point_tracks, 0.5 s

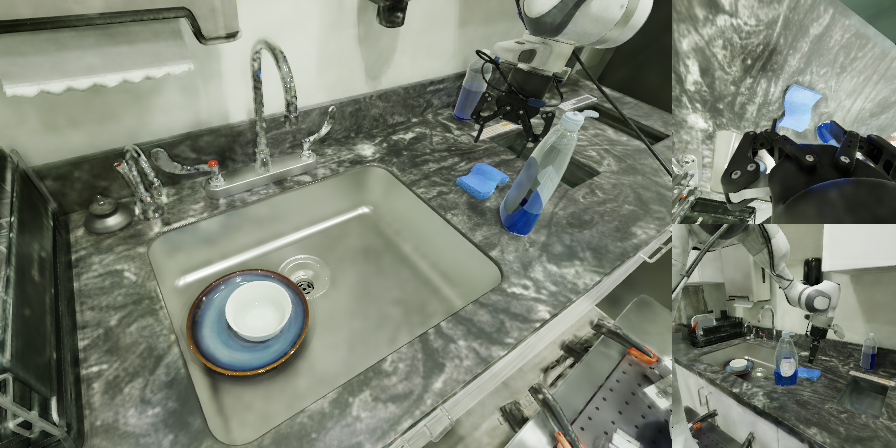R 345 -159 761, -19 81 56, 83 43 -35, 88. Camera 479, 7 -71 -70
0: (523.3, 93.2, 0.694)
1: (472.2, 141.1, 0.780)
2: (522.0, 159.1, 0.742)

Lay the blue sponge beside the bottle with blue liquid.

0: (522.5, 93.9, 0.696)
1: (471.6, 141.6, 0.782)
2: (521.2, 159.6, 0.744)
